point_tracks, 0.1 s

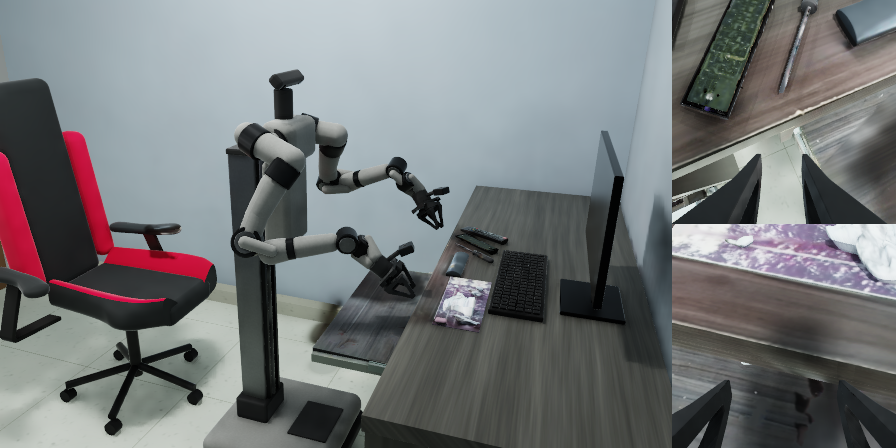R 217 190 1707, 79 61 8, -13 29 -95, 67. L 357 5 2063, 49 85 -20, -70 24 -67, 25. Base. Camera 877, 0 -94 -34
0: (378.8, 264.5, 1.697)
1: (411.4, 283.9, 1.748)
2: (411.1, 295.8, 1.666)
10: (420.7, 196.5, 2.087)
11: (434.7, 227.0, 2.048)
12: (442.1, 223.8, 2.078)
base: (0.000, 0.000, 0.000)

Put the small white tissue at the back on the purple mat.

0: (375.6, 272.0, 1.725)
1: (409.9, 289.6, 1.770)
2: (408.0, 302.1, 1.688)
10: (420.8, 196.4, 2.087)
11: (434.5, 227.0, 2.048)
12: (442.2, 223.8, 2.079)
